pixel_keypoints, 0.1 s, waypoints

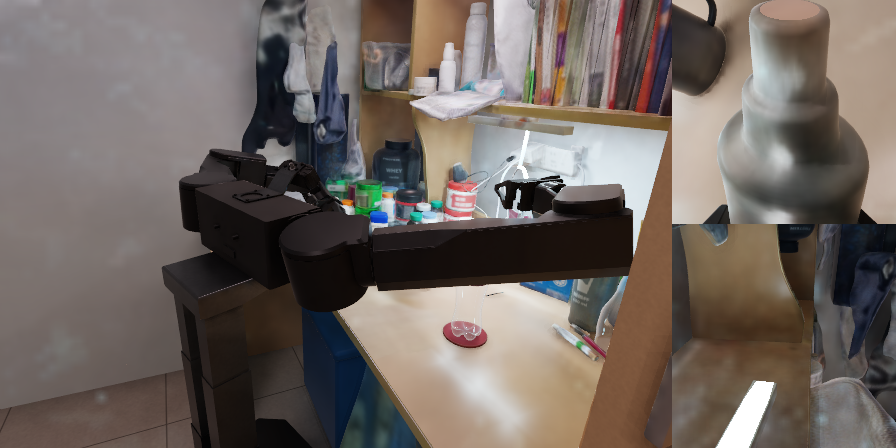R 428 -89 971, -25 -29 92, -97 11 -23, 90. L 11 16 1282, 50 73 -47, -75 63 19, 45. Base. Camera 540, 0 -94 -34

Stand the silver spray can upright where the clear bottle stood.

R715462500698442501657448498 L485477496506513486510507497 B500500500
